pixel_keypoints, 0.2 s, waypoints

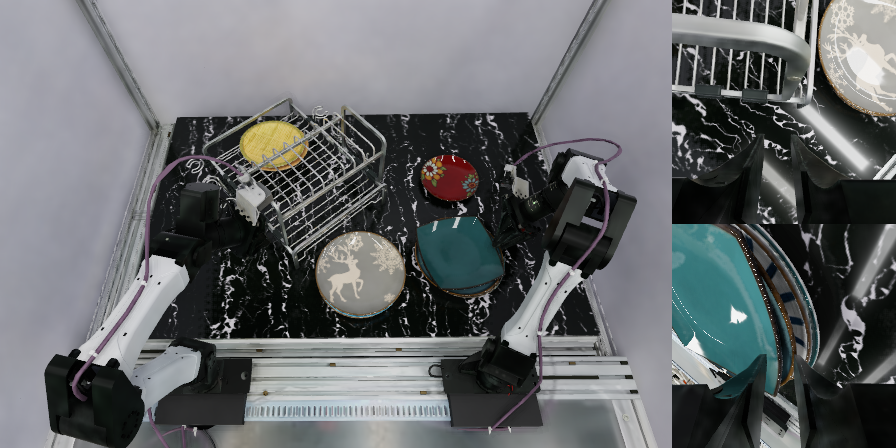R 398 41 1011, -57 45 69, 81 17 56, 19. L -159 27 904, 60 -15 79, 70 58 -42, 21. Camera 963, -1 -50 -86

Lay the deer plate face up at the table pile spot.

R707491496655523492667527497 L393551504440539511430523503
